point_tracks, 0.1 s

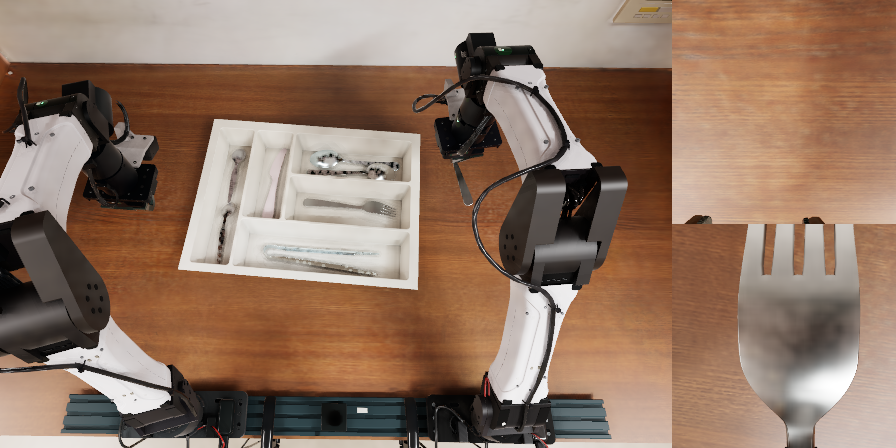R 224 -126 807, 1 34 94, 99 -13 3, 8. L -340 -34 758, -1 39 92, 100 5 -1, 25. Camera 801, 0 -39 -92
0: (473.7, 120.4, 0.694)
1: (447.9, 157.5, 0.806)
2: (462.6, 155.8, 0.807)
10: (110.5, 170.4, 0.647)
11: (155.7, 205.2, 0.758)
12: (130.2, 203.9, 0.758)

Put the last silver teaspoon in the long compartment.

0: (465.6, 117.3, 0.672)
1: (438.3, 153.8, 0.785)
2: (448.4, 151.1, 0.788)
10: (90.0, 168.4, 0.630)
11: (139.4, 204.2, 0.741)
12: (113.5, 202.0, 0.742)
